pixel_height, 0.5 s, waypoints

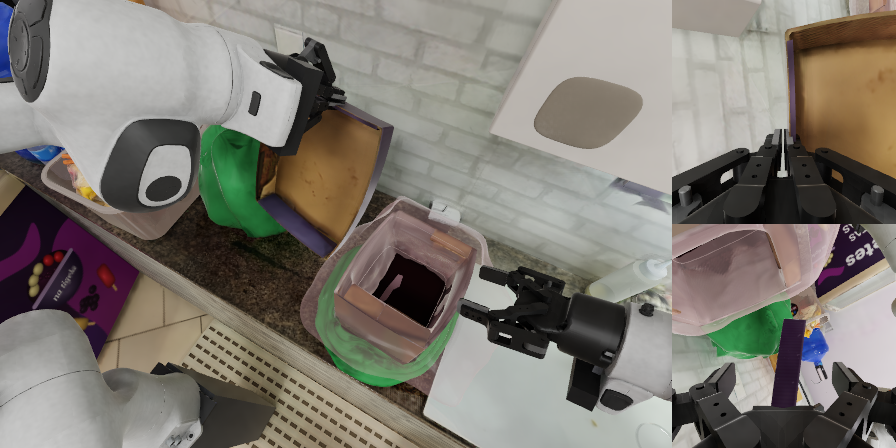R 199 428 158, -77 38 51, -63 -37 -68, 85. L -2 294 398, 61 54 58, -36 84 -41, 3. Camera 793, 0 85 53, 100 -1 0

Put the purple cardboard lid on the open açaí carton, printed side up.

R455264381509509525500 L335098497500499500497
